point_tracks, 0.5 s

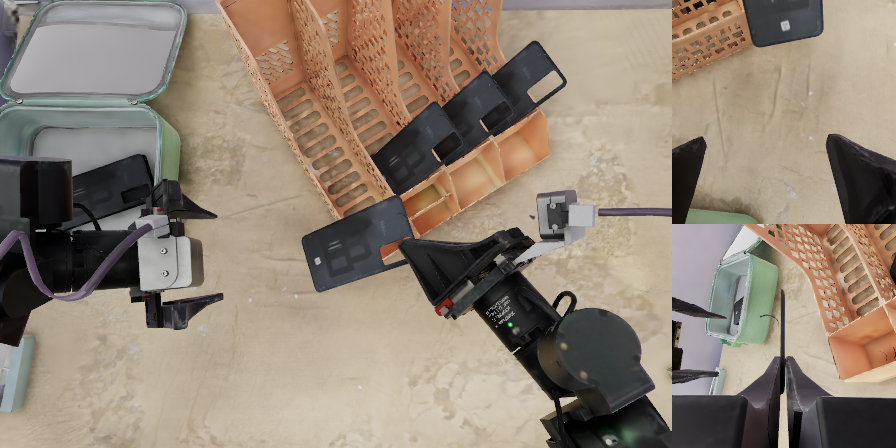R 85 21 497, -56 -73 39, 63 -7 77, 3. L -143 39 534, 82 -1 57, 11 98 -14, 88. Camera 713, -2 -13 -99
0: (490.7, 334.7, 0.450)
1: (409.0, 244.3, 0.488)
2: (419.6, 242.1, 0.506)
10: (97.7, 263.5, 0.466)
11: (216.3, 304.1, 0.526)
12: (209.7, 211.7, 0.541)

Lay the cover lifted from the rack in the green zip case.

0: (461.2, 443.6, 0.458)
1: (411.5, 328.8, 0.490)
2: (418.4, 327.7, 0.506)
10: (176.9, 310.7, 0.435)
11: (298.5, 355.1, 0.478)
12: (296.7, 251.0, 0.485)
